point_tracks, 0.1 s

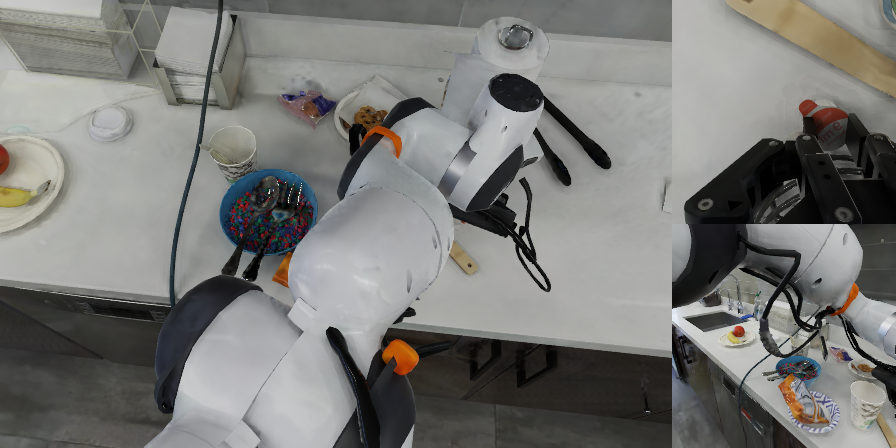R 228 -27 954, 2 41 91, -91 -38 19, 27. Camera 873, -1 -46 -89
0: (474.0, 177.4, 0.844)
1: (471.3, 214.0, 0.950)
2: (447.3, 204.6, 0.958)

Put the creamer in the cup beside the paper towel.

0: (482.4, 159.4, 0.794)
1: (471.2, 197.4, 0.901)
2: (460.3, 193.2, 0.905)
